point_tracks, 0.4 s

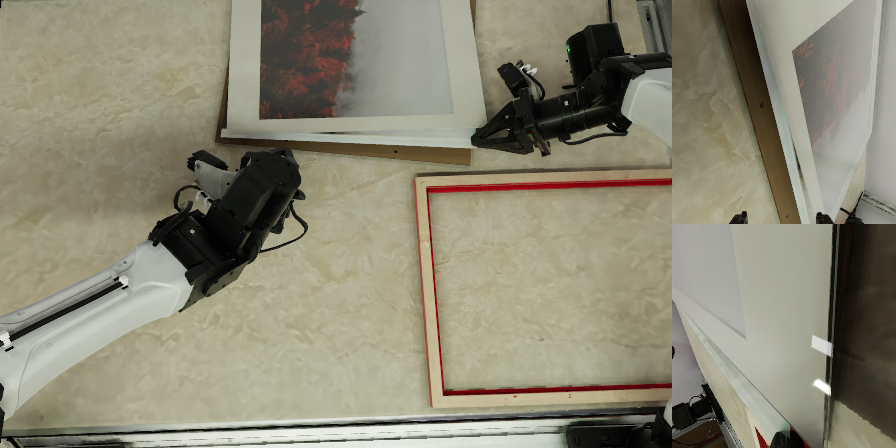R 221 -129 779, -83 20 52, 56 29 78, 3. L -77 -82 712, 18 -55 81, 20 -79 -58, 33. Camera 758, 0 -25 -97
0: (563.9, 115.0, 0.716)
1: (477.8, 136.0, 0.770)
2: (482.9, 142.3, 0.788)
10: (254.2, 210.8, 0.615)
11: (283.9, 148.5, 0.697)
12: (278.6, 181.0, 0.728)

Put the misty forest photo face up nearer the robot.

0: (575.9, 111.7, 0.710)
1: (487.2, 131.5, 0.753)
2: (490.4, 138.6, 0.769)
10: (292.7, 221.2, 0.639)
11: (316.4, 143.7, 0.695)
12: (313.5, 172.0, 0.736)
